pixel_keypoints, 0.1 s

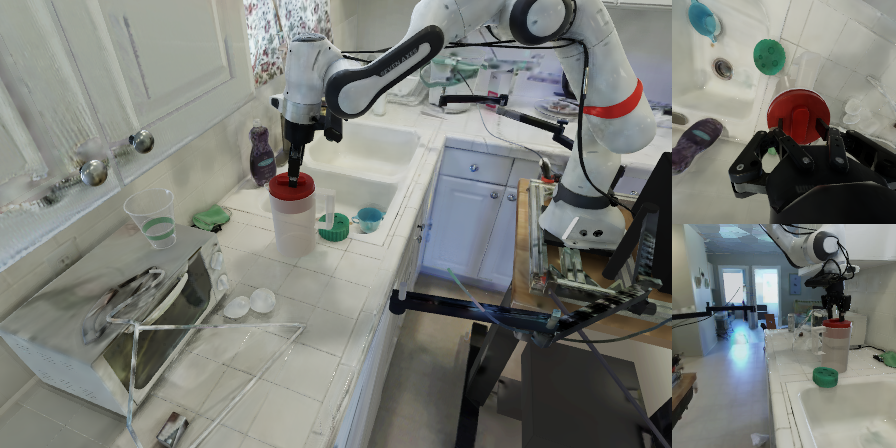R -109 -120 1029, -16 78 61, -3 62 -79, 62. Camera 780, 0 -78 -62

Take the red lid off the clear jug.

R462370501458422498455444505
